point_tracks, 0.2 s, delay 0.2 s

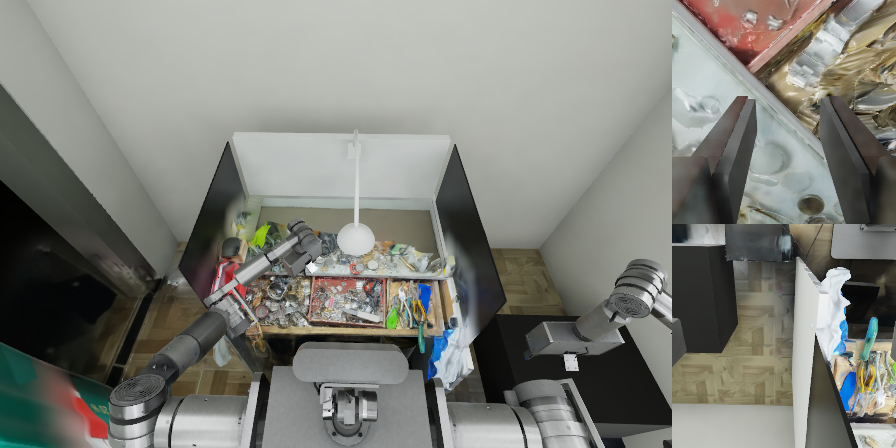R 515 322 810, 1 62 78, -100 -1 1, 80. L -113 185 1290, 5 60 80, -71 58 -40, 24. Camera 1143, 0 -64 -77
0: (573.3, 338.1, 0.716)
1: (566.6, 355.3, 0.810)
2: (525.5, 354.9, 0.811)
10: (303.3, 255.2, 1.194)
11: (302.9, 275.0, 1.281)
12: (311.3, 267.8, 1.298)

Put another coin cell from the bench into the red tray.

0: (573.1, 339.0, 0.717)
1: (566.4, 356.2, 0.810)
2: (525.6, 355.8, 0.812)
10: (292.1, 249.1, 1.221)
11: (291.2, 269.5, 1.305)
12: (299.5, 263.2, 1.323)
